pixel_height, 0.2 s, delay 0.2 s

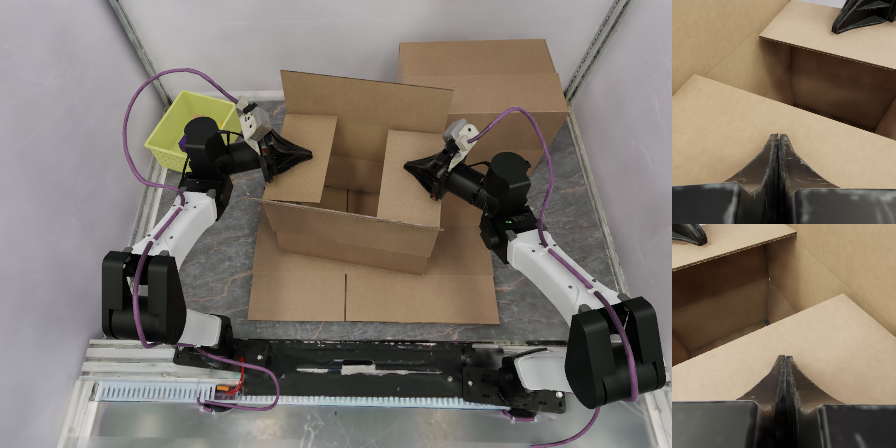R 114 714 507, -78 3 62, 62 2 78, 0. L -90 705 534, 96 1 26, 26 0 -96, 0. Camera 977, -4 88 47, 100 4 0

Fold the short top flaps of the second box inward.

R411163266502501501501 L304151266498495500500
